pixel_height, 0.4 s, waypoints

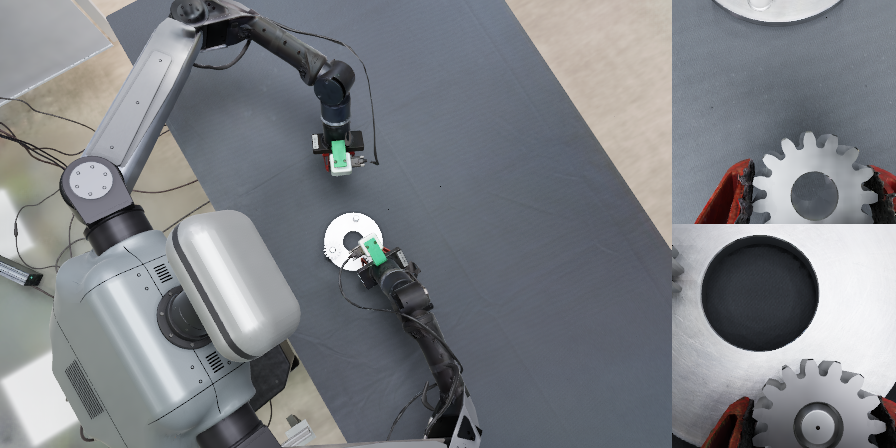R 92 1207 54, -24 87 44, 86 -1 51, 42. L 11 1149 258, 4 86 -50, -100 -1 -9, 42. Camera 1231, 0 99 11, 100 0 0

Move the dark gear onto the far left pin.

R374256029500500500458 L339165082500500500458
